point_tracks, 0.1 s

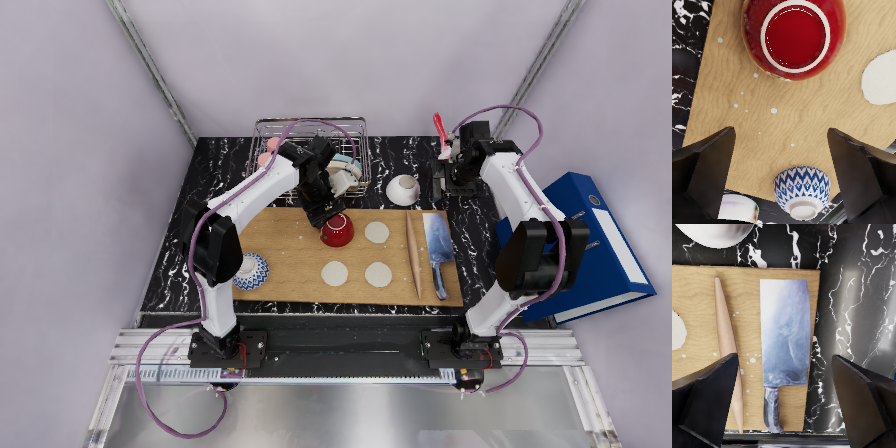R 319 -77 846, 1 13 99, 100 -1 0, 77. L -57 -30 848, 27 37 89, 39 80 -46, 78. Camera 854, -1 -51 -86
0: (466.5, 186.3, 0.727)
1: (431.3, 197.1, 0.846)
2: (465.5, 196.6, 0.846)
10: (300.3, 194.1, 0.741)
11: (322.6, 227.4, 0.825)
12: (310.1, 200.6, 0.870)

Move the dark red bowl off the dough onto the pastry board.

0: (466.4, 186.3, 0.727)
1: (431.2, 197.2, 0.846)
2: (465.5, 196.7, 0.846)
10: (313.8, 189.9, 0.750)
11: (331.6, 226.6, 0.829)
12: (322.6, 199.2, 0.878)
